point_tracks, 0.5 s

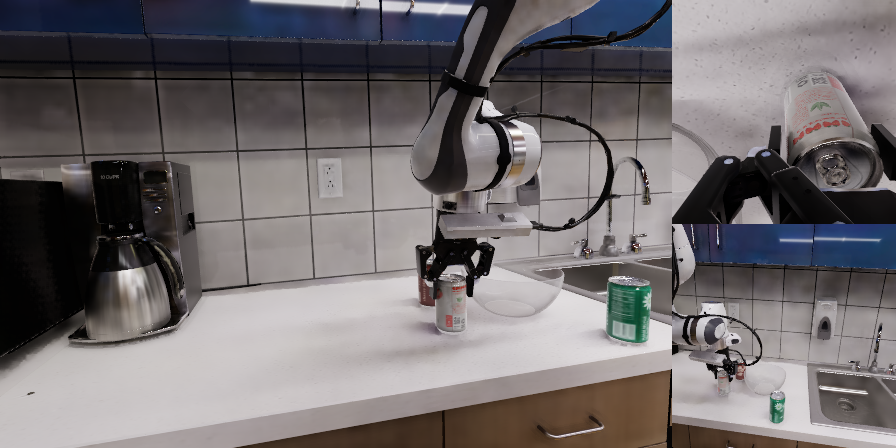R 220 133 655, 3 96 28, -100 5 -7, 65. Camera 287, -5 -99 -11
0: (455.2, 233.8, 0.621)
1: (472.4, 291.9, 0.658)
2: (429.0, 294.8, 0.652)

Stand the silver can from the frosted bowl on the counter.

0: (457.3, 210.0, 0.608)
1: (479.9, 270.2, 0.647)
2: (424.9, 273.8, 0.638)
